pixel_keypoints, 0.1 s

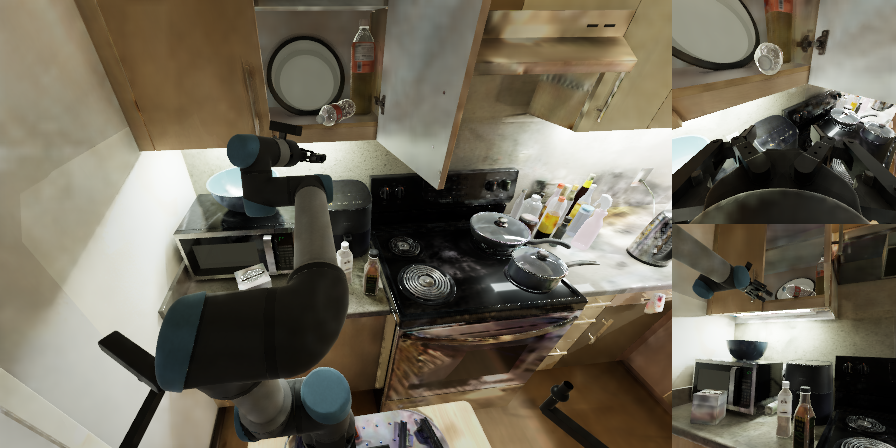R -76 -219 877, 49 -18 85, 85 31 -42, 85. Camera 935, 0 -81 -58

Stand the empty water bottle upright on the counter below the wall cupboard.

R452379517463368506490377505
